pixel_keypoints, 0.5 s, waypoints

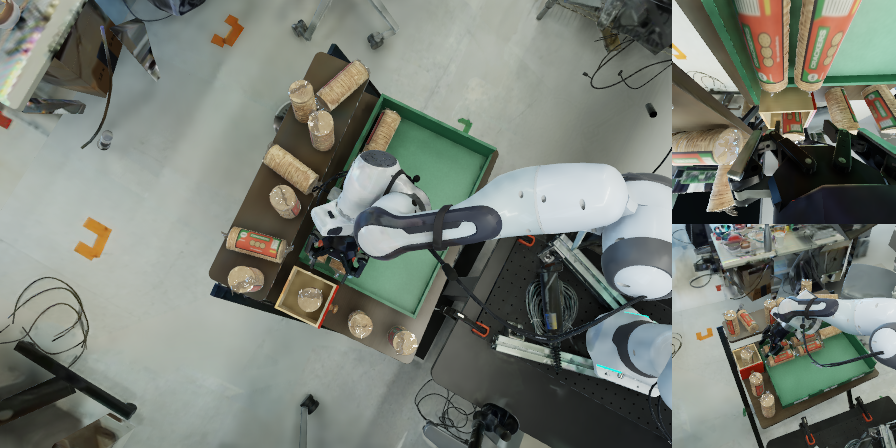R -19 116 1091, -29 70 65, 90 44 -7, 77. Camera 1225, 0 -12 -99

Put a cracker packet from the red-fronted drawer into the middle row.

R501524512463569489502599489
